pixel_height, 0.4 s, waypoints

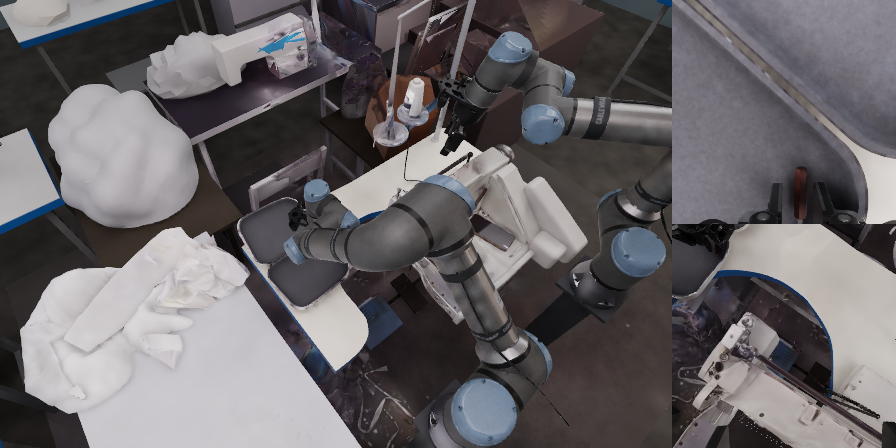R 300 753 812, -25 97 7, 30 1 95, 87. L -65 1169 739, 0 100 1, 21 -1 98, 21. Camera 1201, -1 81 58, 100 1 0

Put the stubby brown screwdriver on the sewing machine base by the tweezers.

R445144448500500500501 L321248021499500499499
